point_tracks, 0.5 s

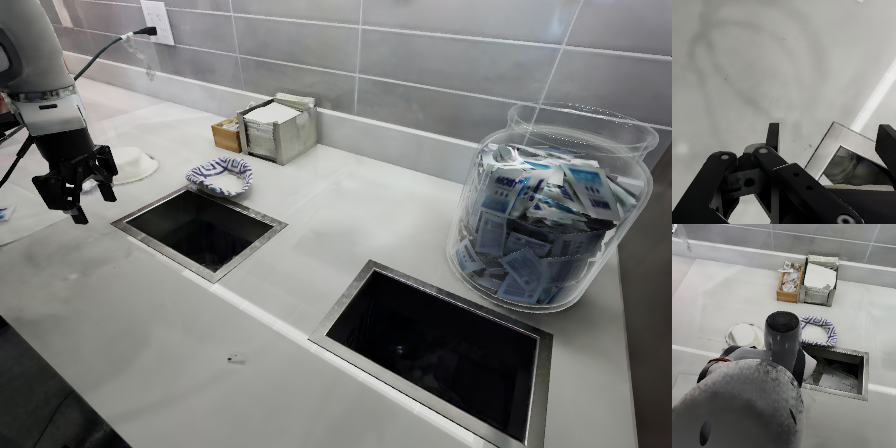R -441 -26 605, -4 81 58, 10 -57 81, 72. Camera 395, 2 -80 -60
0: (68.2, 148.2, 0.536)
1: (78.1, 224.2, 0.568)
2: (112.8, 197.3, 0.643)

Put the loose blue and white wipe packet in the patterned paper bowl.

0: (14.1, 143.8, 0.540)
1: (35.3, 219.3, 0.575)
2: (64.3, 191.9, 0.649)
